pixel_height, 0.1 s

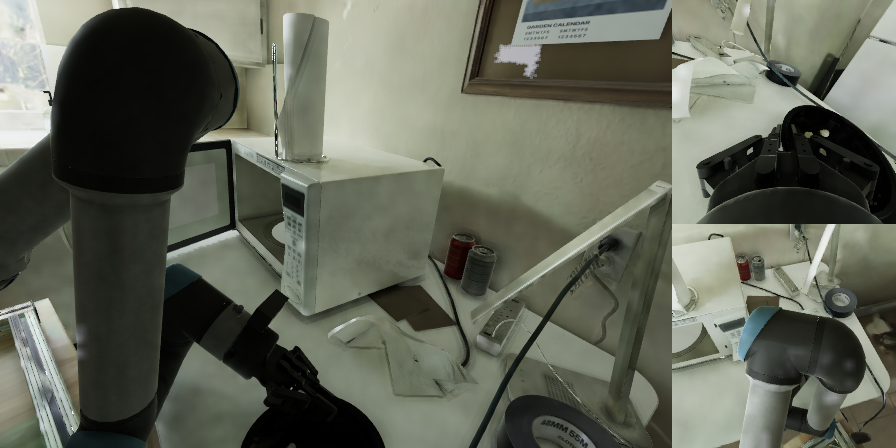R 12 422 344, 84 47 -26, -13 -29 -95, 14. Camera 471, 3 38 93, 100 -7 0

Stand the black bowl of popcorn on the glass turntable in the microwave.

R325392069500500500486
